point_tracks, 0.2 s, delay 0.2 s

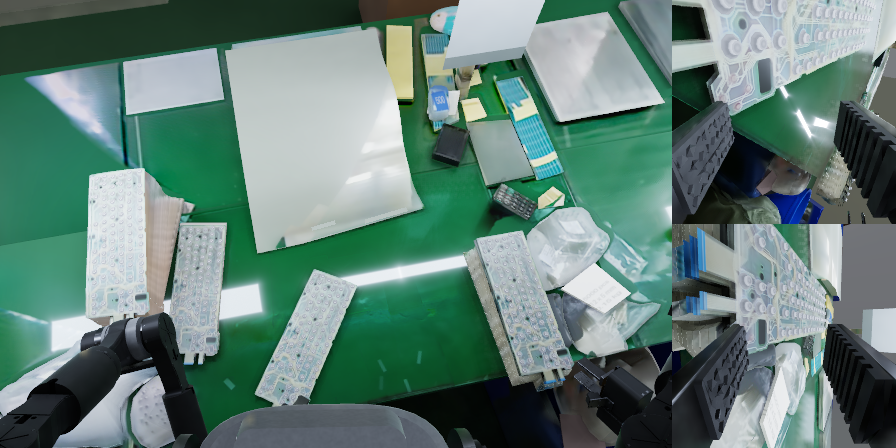R 538 319 1304, -50 -49 71, -8 -79 -61, 39. L -82 424 1360, 43 -34 84, 23 -85 -47, 54. Camera 1454, 1 -44 -90
0: (630.2, 410.4, 1.219)
1: (581.2, 379.5, 1.322)
2: (585.8, 361.9, 1.286)
10: (272.4, 445.8, 1.260)
11: (303.1, 399.5, 1.343)
12: (296.5, 422.7, 1.377)

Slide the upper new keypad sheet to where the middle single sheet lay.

0: (630.2, 410.4, 1.219)
1: (581.1, 379.6, 1.323)
2: (585.8, 361.7, 1.286)
10: (269.7, 450.4, 1.251)
11: (300.8, 404.6, 1.335)
12: (294.6, 426.4, 1.367)
